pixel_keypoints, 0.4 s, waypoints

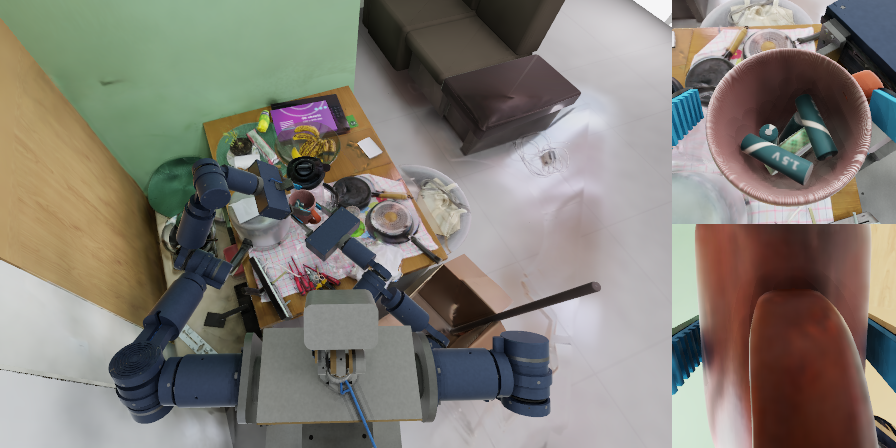R -99 -43 1085, -75 -58 32, -66 63 -41, 74. L -101 -72 1044, 66 17 73, 30 83 -47, 91. Camera 1288, 2 -49 -87

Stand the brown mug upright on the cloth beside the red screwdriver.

R497511491473469484462484500 L434449500471489498461440502
